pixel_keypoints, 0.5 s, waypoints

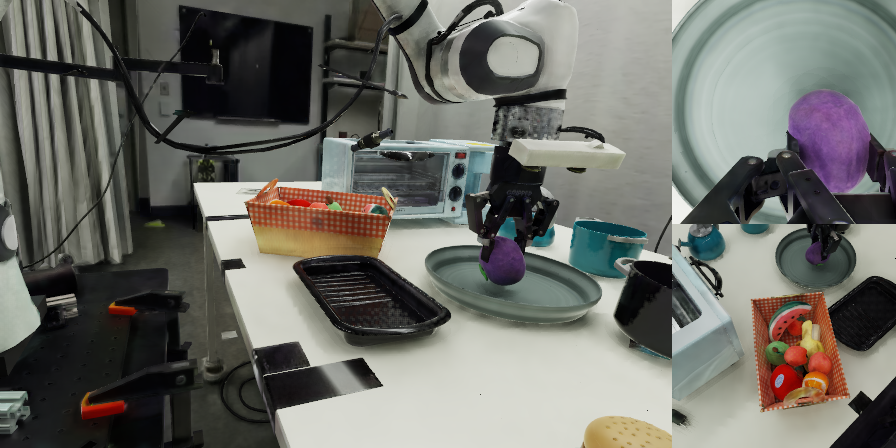R 255 48 598, -7 97 24, -99 -3 -16, 48. Camera 248, 5 -97 -26

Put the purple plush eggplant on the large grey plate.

R682439506677553503661553514
